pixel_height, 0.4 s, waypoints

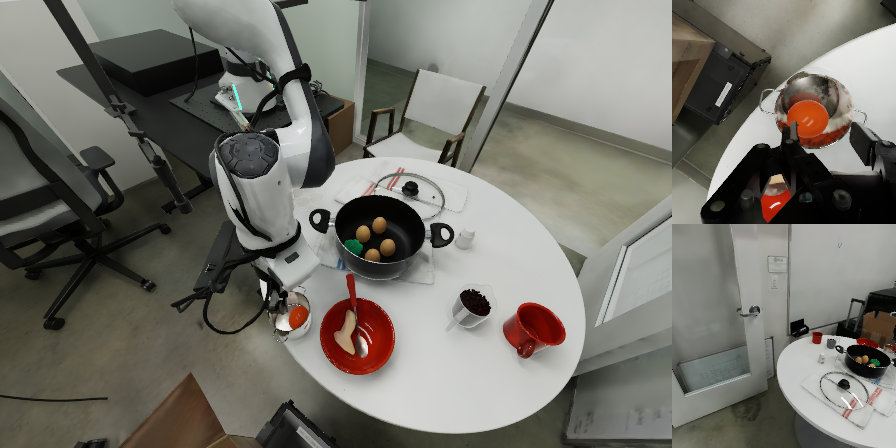R -100 505 245, -2 100 -2, 2 3 100, 48. Camera 631, 1 75 66, 100 -1 0

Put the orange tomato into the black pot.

R289313055503507497500
